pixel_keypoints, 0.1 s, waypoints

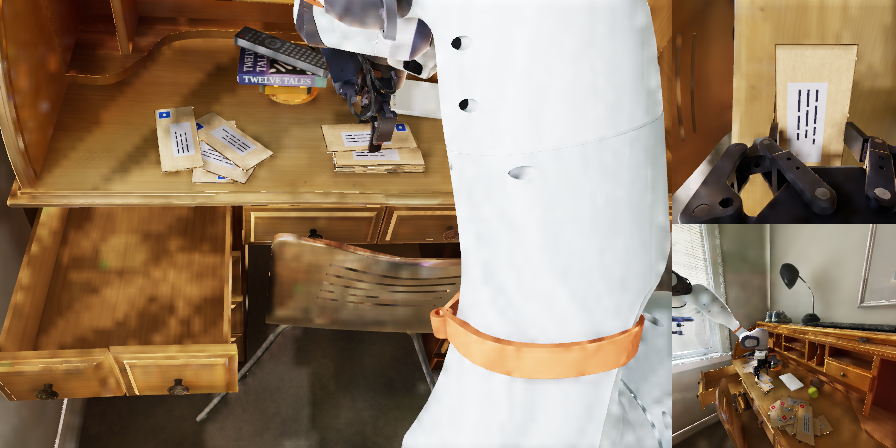R 59 -156 1003, -11 64 76, -20 -76 62, 69. Camera 713, 11 -64 -76

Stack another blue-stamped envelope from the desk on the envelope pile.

R553290508543392516537357499
